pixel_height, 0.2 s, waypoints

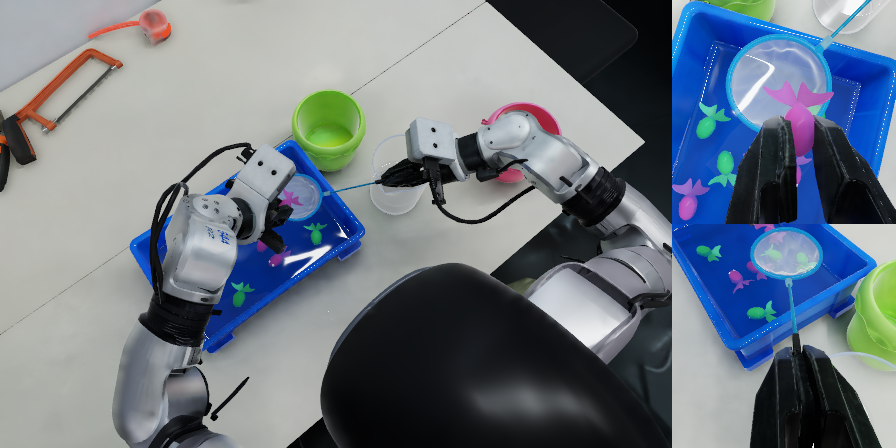R 74 577 256, -83 56 -5, -6 1 100, 4. L -72 583 217, 40 80 44, 78 -5 -63, 14. Camera 726, 0 95 31, 100 0 0

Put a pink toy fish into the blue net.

R390179149500500500496 L289204135501501504493
